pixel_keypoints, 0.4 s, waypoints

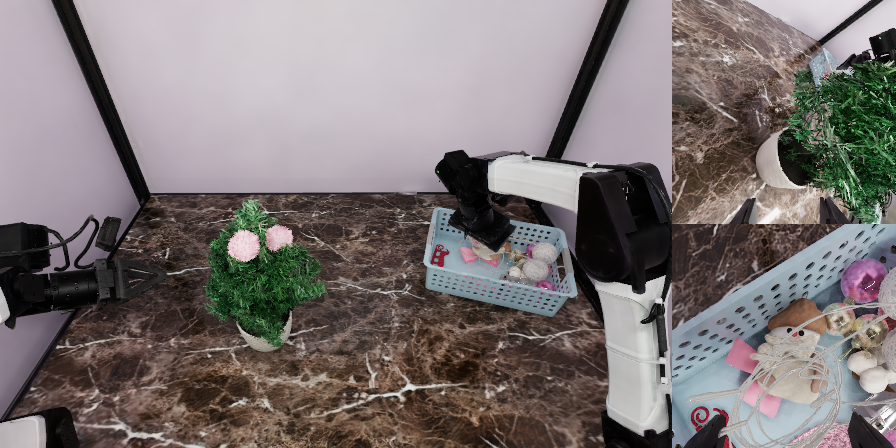R 331 27 855, 42 43 80, 63 49 -60, 77. L -310 94 656, 78 -5 63, 58 -32 -75, 35. Camera 668, -1 -76 -65

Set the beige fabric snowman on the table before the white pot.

R645508573633523565670557564 L236598500324575497317586503
